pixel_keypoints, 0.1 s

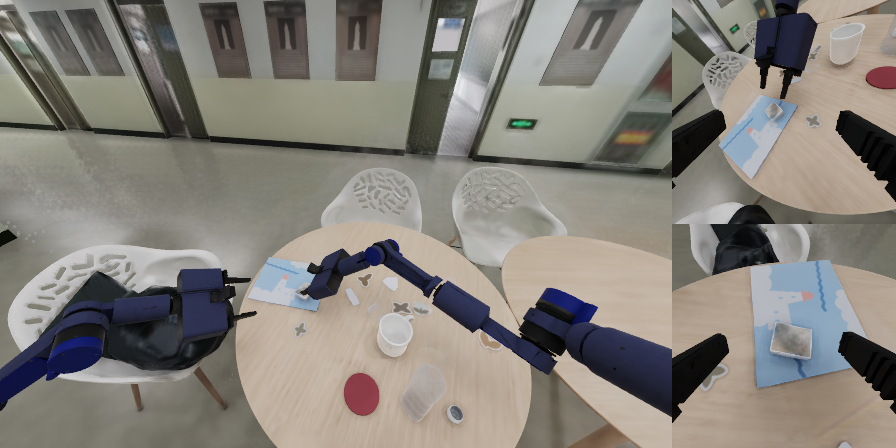R -87 192 764, -65 40 65, 34 -61 72, 82. L -226 187 586, 71 11 69, 35 80 -48, 82. Base. Camera 725, 0 -79 -61

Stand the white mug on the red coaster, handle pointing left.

R504565455477607454486568461 L360618500 B500500500
